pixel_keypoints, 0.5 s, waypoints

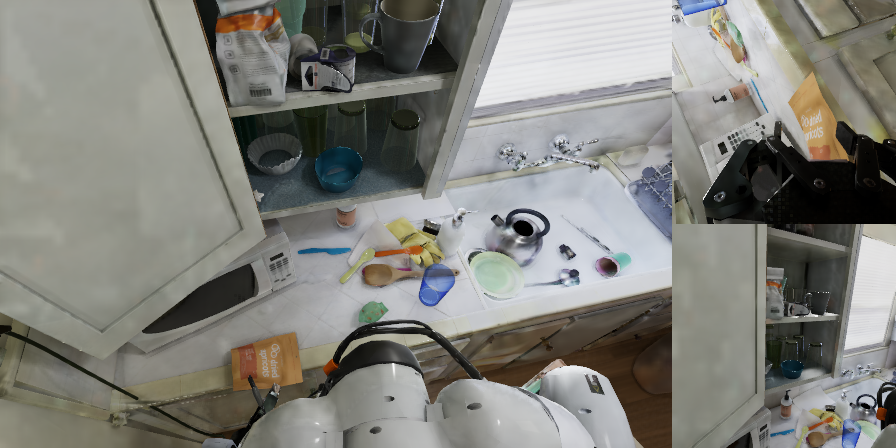R -158 419 892, 27 -44 86, -43 74 52, 68. Camera 1046, 0 -57 -82

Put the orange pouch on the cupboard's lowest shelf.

R415832566440748537440774551
